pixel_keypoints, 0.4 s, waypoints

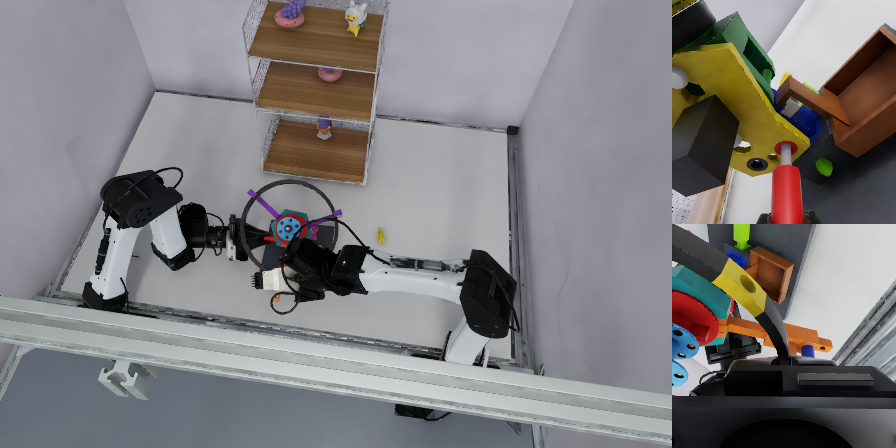R -98 113 1158, -48 8 87, 9 99 -4, 9. L -175 34 1329, 99 2 15, -8 92 38, 15. Camera 1202, 1 -54 -84

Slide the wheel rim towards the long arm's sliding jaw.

R480578500455571500456584500 L388520499436527498436516502
